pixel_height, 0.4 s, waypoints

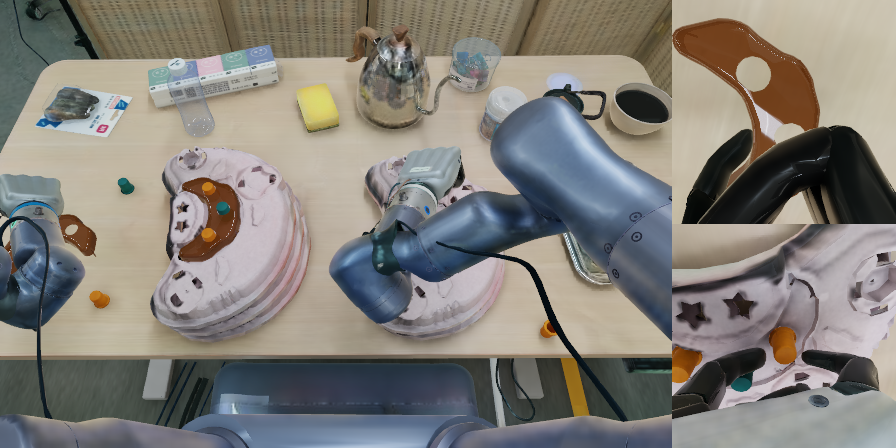R 147 615 419, 18 98 8, 16 -11 98, 29, tips 2 98 114, -10 122 141, -19 80 94, -33 81 77, -49 81 65. L -501 651 389, -14 99 -1, -32 -3 95, 46, tips 16 91 119, 36 128 140, 34 77 90, 45 78 69, 61 79 61. Camera 700, -1 86 52, 100 1 0

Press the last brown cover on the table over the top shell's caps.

R442192116500500500507t500500499i500499500 L070201129502529501454t500500500i500500500r500500500
